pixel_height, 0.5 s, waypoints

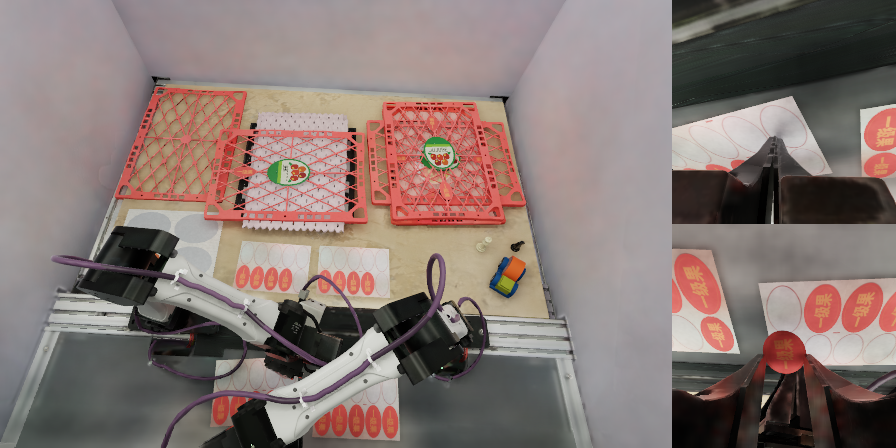R -80 801 14, 3 100 1, -100 3 -1, 32. L -87 840 82, -3 100 -1, 93 3 -35, 0. Camera 867, 2 89 46, 100 -2 0

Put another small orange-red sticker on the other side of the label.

R304308086502527501490 L253284085501428498548
